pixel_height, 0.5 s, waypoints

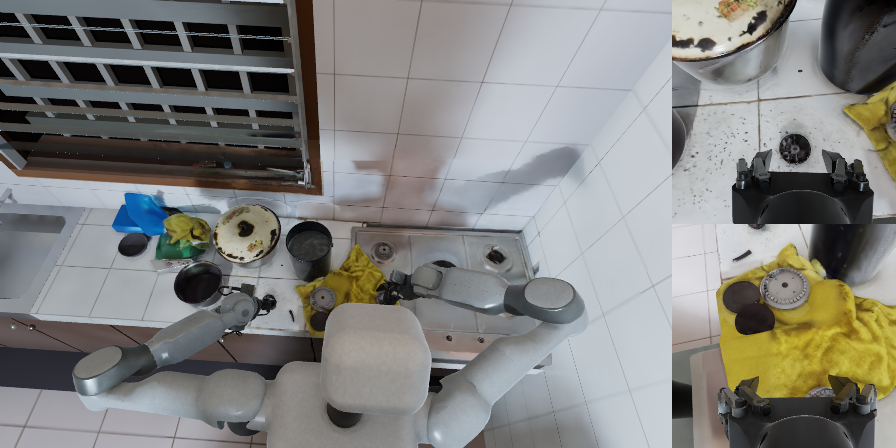R 136 1276 510, -44 89 12, 26 0 97, 88. L -262 1286 523, 8 87 49, 99 0 -15, 66. Camera 1351, 0 83 55, 100 0 0

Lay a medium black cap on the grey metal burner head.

R342313060497501503502 L265300065500500500501
